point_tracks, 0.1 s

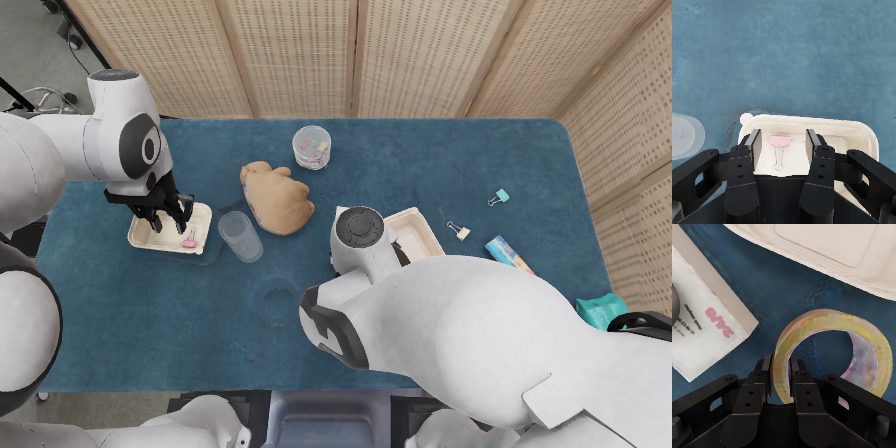R 41 121 821, 2 36 93, 72 65 -27, 14. L -361 3 783, -7 70 71, -100 -7 -4, 41. Camera 856, 0 -37 -93
0: (355.4, 264.0, 0.709)
1: (348.5, 272.5, 0.825)
2: (359.4, 282.7, 0.816)
10: (153.2, 182.0, 0.698)
11: (154.7, 224.6, 0.782)
12: (183.2, 226.5, 0.784)

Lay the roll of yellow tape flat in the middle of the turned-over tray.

0: (362.8, 256.4, 0.669)
1: (356.0, 269.0, 0.783)
2: (362.6, 275.7, 0.778)
10: (140.3, 177.4, 0.629)
11: (145.2, 225.3, 0.713)
12: (177.8, 222.1, 0.722)
